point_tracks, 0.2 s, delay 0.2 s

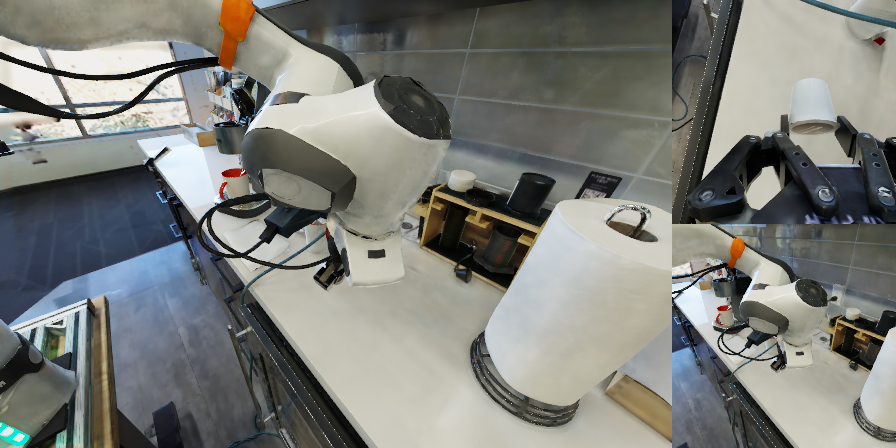R 3 89 476, -17 53 83, 59 -62 51, 50. Camera 487, 1 -84 -54
0: (351.2, 241.0, 0.376)
1: (326.3, 284.8, 0.458)
2: (347.9, 258.1, 0.494)

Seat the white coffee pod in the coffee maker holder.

0: (281.6, 168.3, 0.409)
1: (289.7, 217.0, 0.503)
2: (294.5, 205.3, 0.518)
